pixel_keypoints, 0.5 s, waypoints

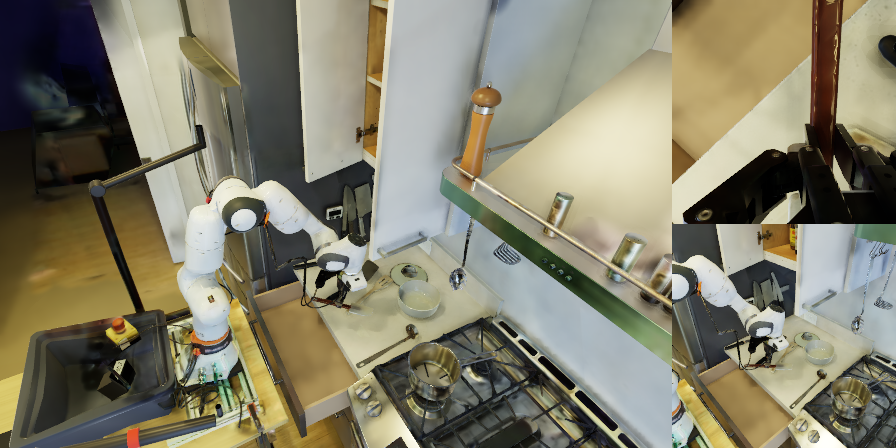R 15 317 1575, -17 77 62, 29 -56 78, 18. Camera 1290, 0 -81 -59

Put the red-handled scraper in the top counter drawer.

R487624437480647457484643445
